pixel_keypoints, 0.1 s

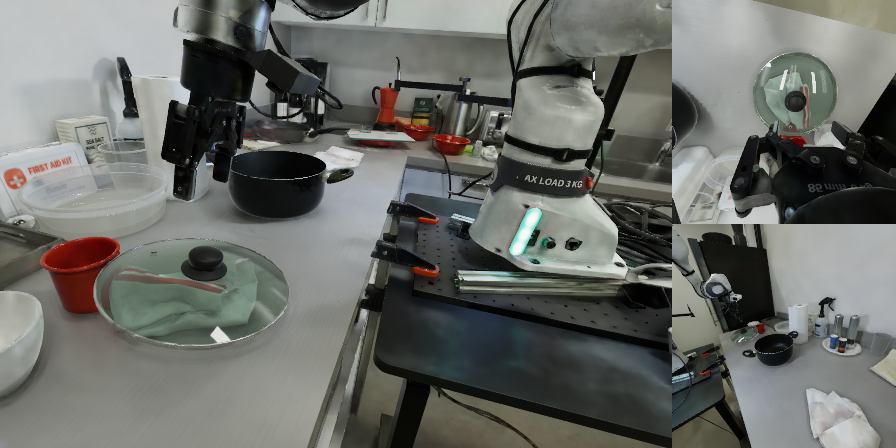R -166 -42 418, -26 90 36, -13 33 -93, 89. Camera 352, 7 -89 -45

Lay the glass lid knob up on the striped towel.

R384297497391433497346464497
